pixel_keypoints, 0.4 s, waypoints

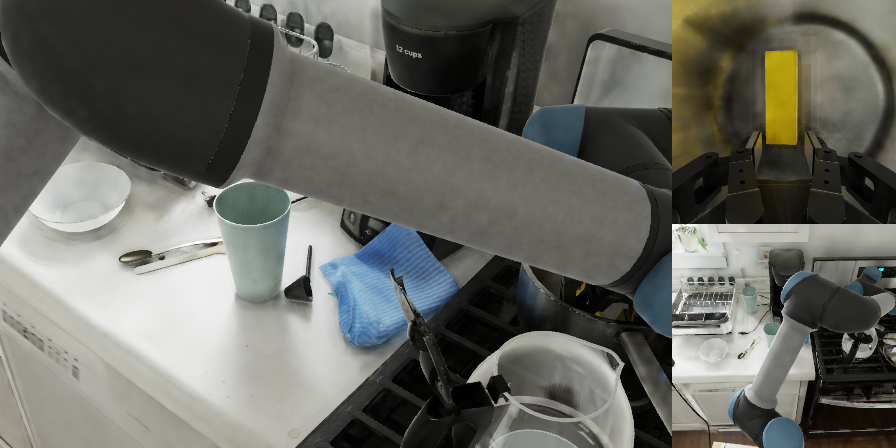R 277 108 864, -13 67 73, 99 11 8, 39. Camera 684, 0 -79 -61

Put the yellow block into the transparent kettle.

R806540502751647503769650500
